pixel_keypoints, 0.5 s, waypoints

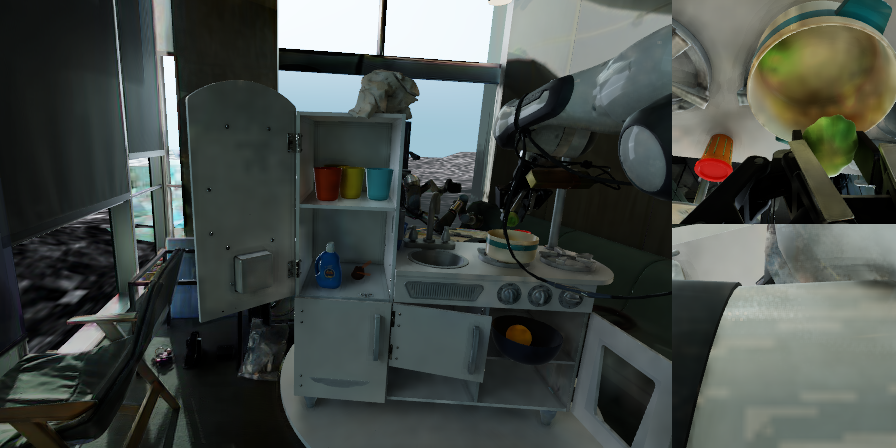R 458 -17 952, -6 79 61, -100 0 -9, 42. Camera 318, 3 -97 -23

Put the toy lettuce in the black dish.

R749441385705495397700491389
